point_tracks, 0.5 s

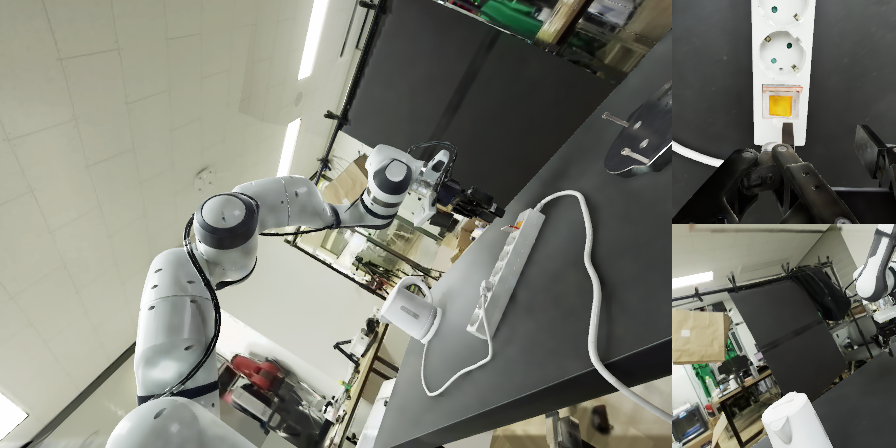R 399 -21 823, 88 47 -12, 0 25 97, 50. Camera 315, -86 -48 13
0: (450.9, 194.0, 0.837)
1: (501.6, 211.7, 0.789)
2: (488.4, 219.4, 0.857)

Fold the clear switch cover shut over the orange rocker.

0: (448.7, 218.0, 0.818)
1: (499.9, 239.0, 0.768)
2: (486.9, 244.6, 0.836)
